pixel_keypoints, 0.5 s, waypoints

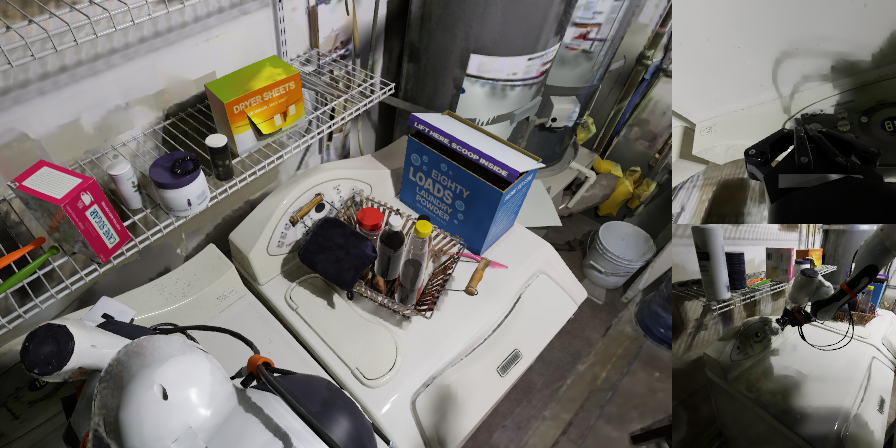R -435 260 877, -17 29 94, -93 28 -25, 0. Camera 908, 0 -66 -75

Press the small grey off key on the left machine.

R267683515292682512282688512
